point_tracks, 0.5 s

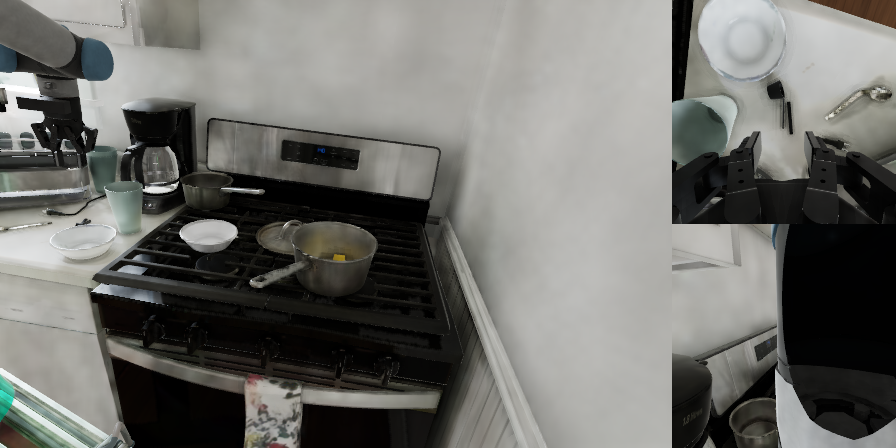R -663 -160 898, -16 89 42, -98 -8 -19, 40. Camera 498, 11 -90 -42
0: (62.4, 110.7, 0.848)
1: (83.6, 161.4, 0.904)
2: (57.0, 158.6, 0.893)

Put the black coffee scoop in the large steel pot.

0: (72.3, 164.6, 0.910)
1: (91.5, 208.9, 0.966)
2: (66.7, 206.9, 0.955)
